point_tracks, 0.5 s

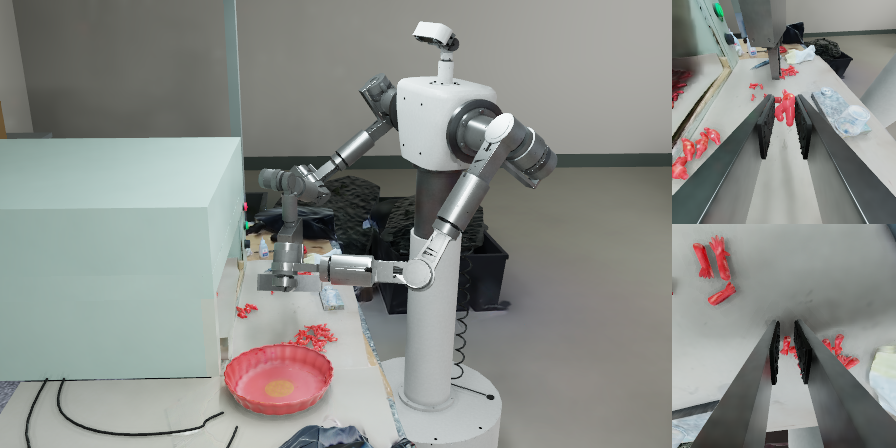R -141 167 2059, 0 94 34, 15 -34 93, 13. L -117 168 1826, 1 10 99, 100 2 -1, 18. Camera 878, 0 -94 -34
0: (290.7, 241.5, 2.018)
1: (290.7, 278.7, 2.044)
2: (292.9, 274.4, 2.074)
10: (291.1, 283.1, 1.706)
11: (301.2, 283.7, 1.825)
12: (287.8, 283.4, 1.826)

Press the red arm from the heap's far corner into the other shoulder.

0: (290.7, 241.9, 2.018)
1: (291.2, 278.2, 2.050)
2: (292.5, 275.6, 2.069)
10: (291.1, 283.2, 1.706)
11: (298.0, 283.6, 1.826)
12: (291.0, 283.4, 1.826)
